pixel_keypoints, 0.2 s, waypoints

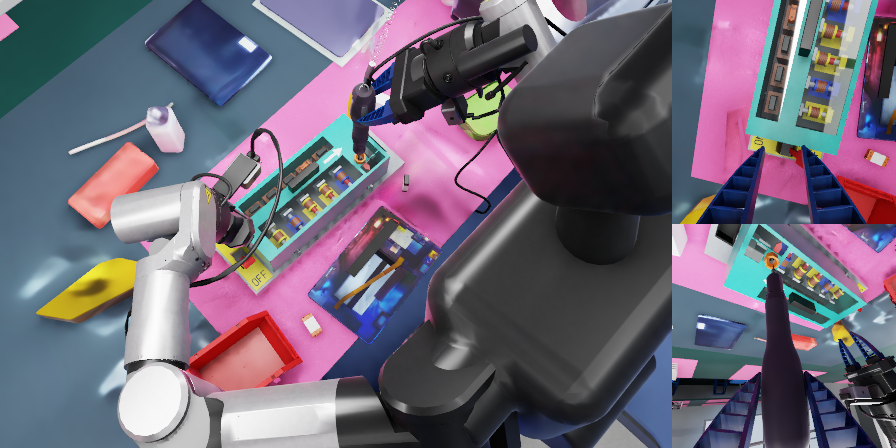R 47 -191 963, -64 20 74, -17 90 -39, 42. L -172 -5 1039, 19 3 98, 85 49 -18, 36. Camera 1150, 0 -33 -94

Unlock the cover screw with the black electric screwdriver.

R582289513530323503529338521 L377491500417508500389483500
